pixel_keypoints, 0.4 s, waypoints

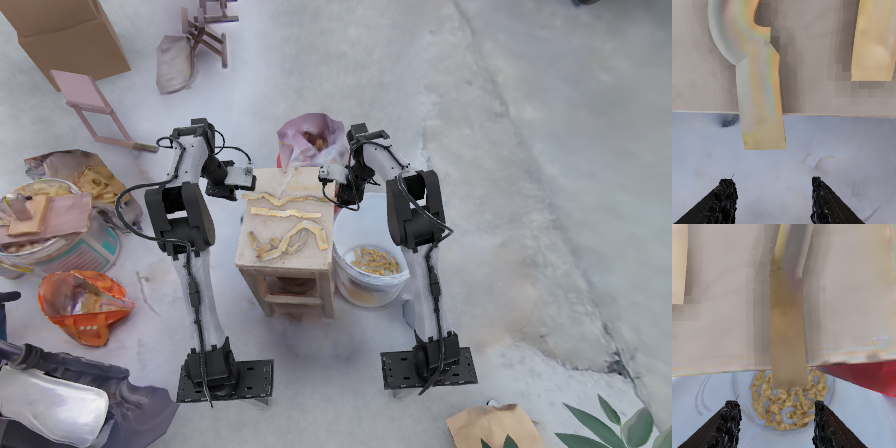R 17 -69 1038, -37 49 79, 15 -81 57, 36. L -294 -89 1034, 20 42 89, -4 91 -42, 36. Camera 874, 0 -51 -86

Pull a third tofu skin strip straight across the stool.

R516428436492471449500444450 L384420449407461461403440457
